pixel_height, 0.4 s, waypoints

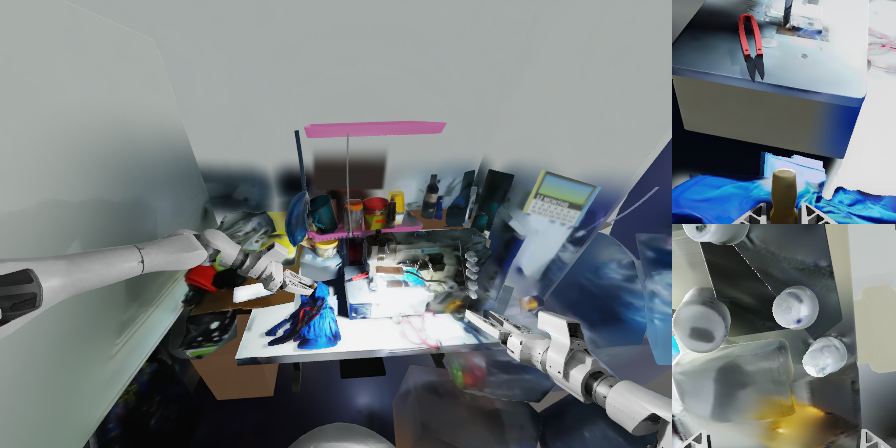R 448 533 380, -14 43 89, 98 17 7, 73. L -96 533 485, 74 66 15, 26 -6 -96, 14. Base. Camera 659, 0 49 87, 100 0 0

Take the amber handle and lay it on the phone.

R516308133492543486503 L278282106489498544486
